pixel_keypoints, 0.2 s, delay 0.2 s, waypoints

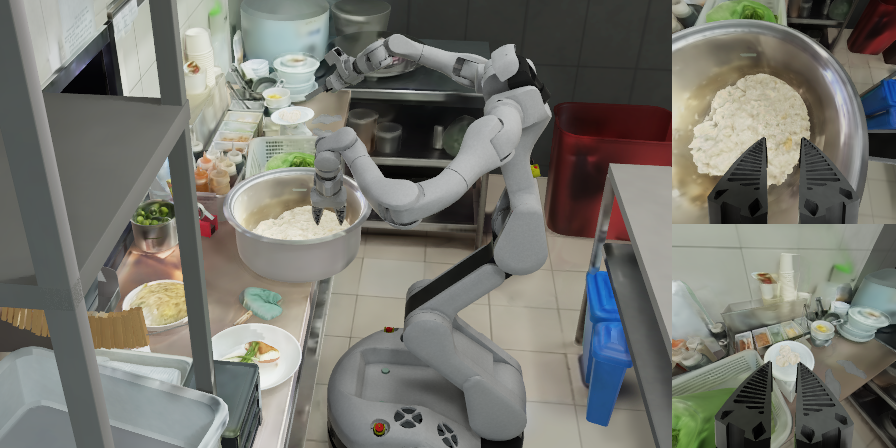R -83 -461 2979, -66 28 70, 55 -45 70, 43. L -20 -11 2507, 1 55 84, 100 1 -1, 59. Base. Camera 1491, 0 -84 -54

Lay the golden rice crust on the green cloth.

R499287500471313499483302501 L494465504508499504479499504 B500500500
